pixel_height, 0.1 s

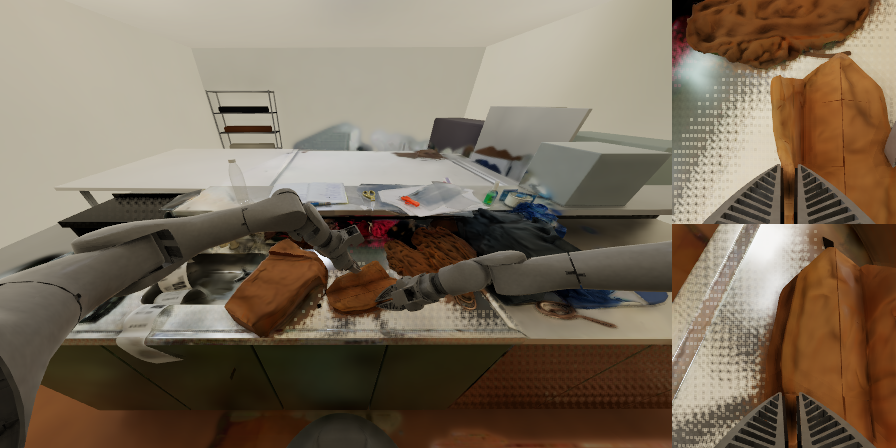R 158 612 420, -50 80 32, -29 -51 81, 8. L 79 528 505, 47 83 30, 34 15 -93, 8. Base. Camera 661, 0 54 84, 100 0 0

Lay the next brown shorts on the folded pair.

R379301053501499500492 L358270133501501500492 B500500500
